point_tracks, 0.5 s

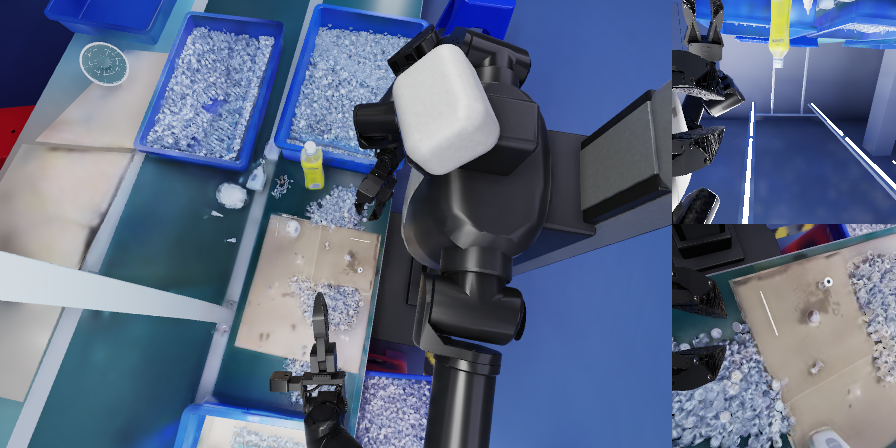R 91 -26 1054, -21 60 77, -84 -51 17, 28. L -39 173 794, -8 -100 -1, -6 2 -100, 28. Camera 1047, 0 -30 -95
0: (377.2, 188.8, 0.962)
1: (372.1, 219.3, 1.050)
2: (358.8, 211.5, 1.058)
10: (323.4, 349.8, 0.796)
11: (317.9, 301.0, 0.770)
12: (320.3, 296.1, 0.818)

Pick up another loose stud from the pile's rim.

0: (377.0, 189.8, 0.974)
1: (372.4, 218.7, 1.066)
2: (359.3, 210.9, 1.074)
10: (323.3, 349.9, 0.796)
11: (317.8, 301.1, 0.770)
12: (320.2, 296.2, 0.818)
